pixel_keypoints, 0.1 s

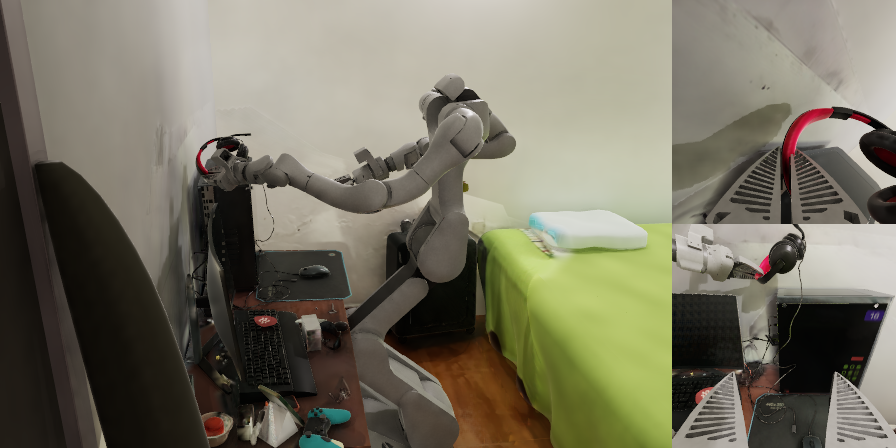R -37 -115 2146, -92 40 6, -10 -37 93, 119. L -435 -163 1986, -70 -2 71, 46 -77 44, 9. Camera 1007, 0 -94 -34

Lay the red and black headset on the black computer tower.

R520433500491461502488445498 L393402530375409529372416530
